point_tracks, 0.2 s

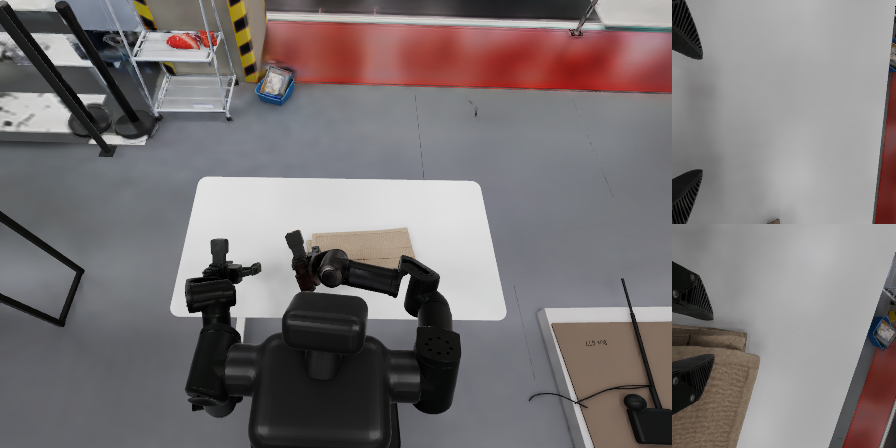R -102 97 1373, -4 -23 97, 95 -31 -4, 34. L -319 136 1373, 21 -18 96, 98 3 -20, 95. Camera 1332, 2 -48 -87
0: (306.4, 262.0, 1.256)
1: (300.6, 253.3, 1.374)
2: (314.7, 248.7, 1.372)
10: (231.8, 271.9, 1.258)
11: (262.5, 262.8, 1.362)
12: (232.6, 261.1, 1.385)

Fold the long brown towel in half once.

0: (308.5, 257.5, 1.223)
1: (294.1, 249.6, 1.337)
2: (320.6, 242.0, 1.340)
